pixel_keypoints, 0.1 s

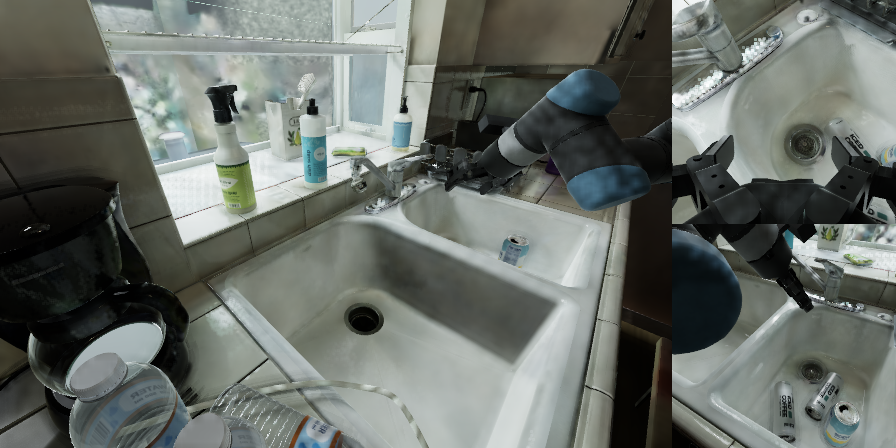R 312 -85 648, -17 36 92, 99 7 15, 85. Camera 370, -1 -86 -51

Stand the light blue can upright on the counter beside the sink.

R681418564627463554671469534
